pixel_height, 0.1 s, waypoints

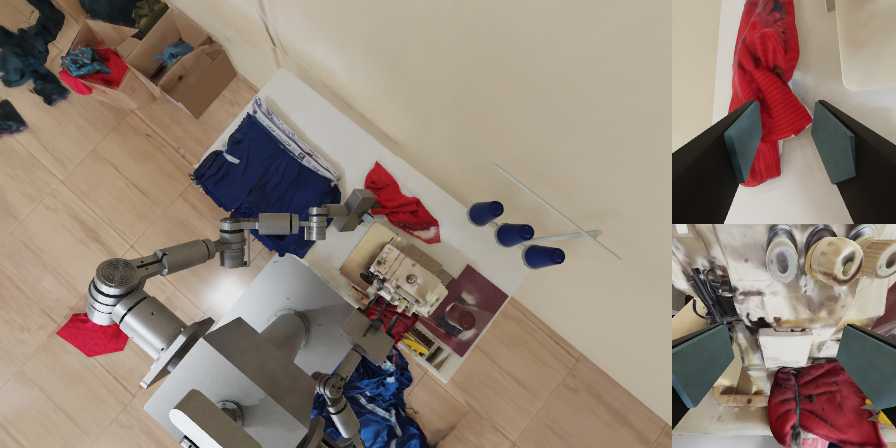R 154 1168 -147, 56 46 69, 78 0 -63, 82. L 134 1267 187, 66 74 11, -49 54 -68, 40. Camera 1308, 0 99 11, 100 0 0

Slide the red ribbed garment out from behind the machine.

R383310140500500500500 L373211039500499500501
